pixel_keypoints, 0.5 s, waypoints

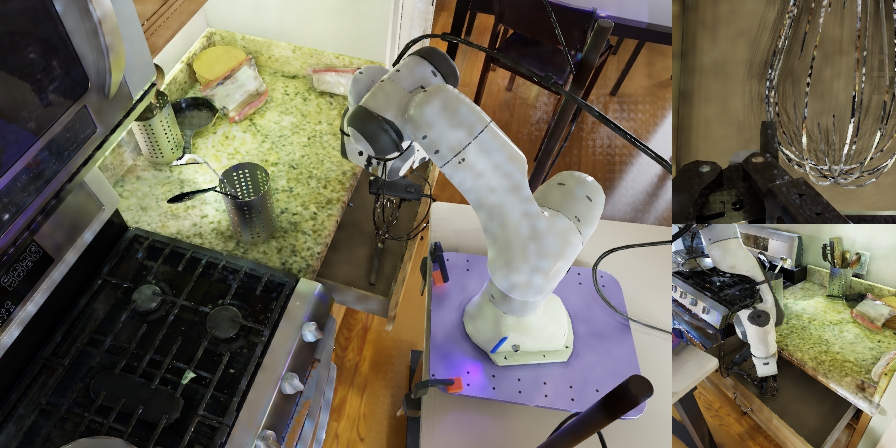R 159 -64 1544, -6 59 81, -98 -19 6, 64. Camera 1079, 0 -60 -80

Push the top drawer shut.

R568398456571446458546437455
